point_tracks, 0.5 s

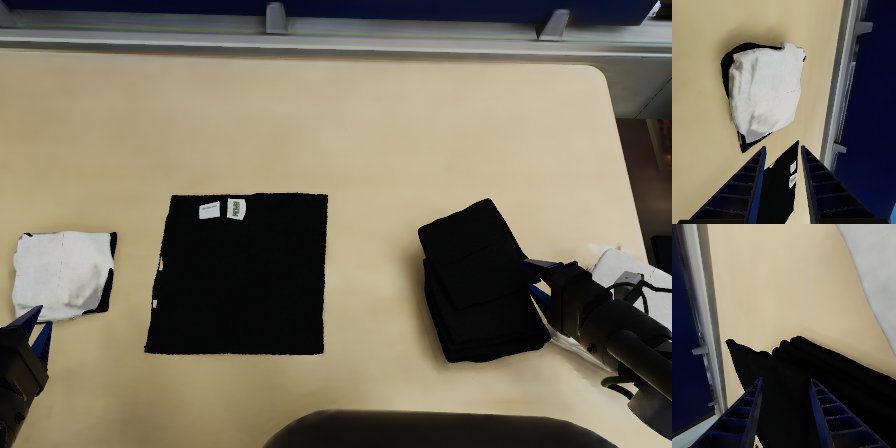R 324 83 843, -25 -41 88, 21 86 46, 45. L -469 151 800, -12 -57 81, -7 -81 -58, 37. Camera 889, 0 -41 -91
0: (577.8, 314.1, 0.738)
1: (528.7, 257.6, 0.828)
2: (530.1, 289.2, 0.858)
10: (11.0, 381.2, 0.703)
11: (34.0, 306.0, 0.784)
12: (48.7, 331.2, 0.817)

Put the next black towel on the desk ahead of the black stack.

0: (581.4, 327.4, 0.735)
1: (533.4, 267.7, 0.818)
2: (531.8, 283.6, 0.840)
10: (11.0, 381.3, 0.703)
11: (33.9, 305.9, 0.783)
12: (48.8, 331.5, 0.817)
